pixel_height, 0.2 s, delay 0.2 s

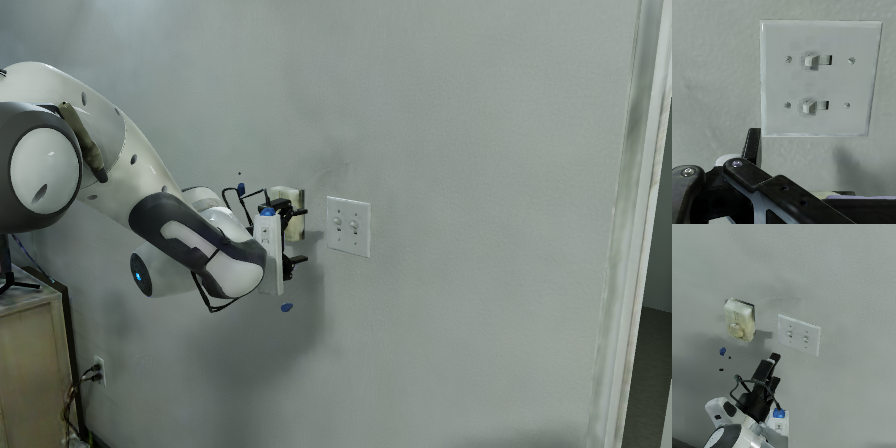R -58 280 1061, 67 1 74, -1 100 0, 89. Camera 770, 0 24 97, 100 -1 0

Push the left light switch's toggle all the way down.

R317227494500500499447
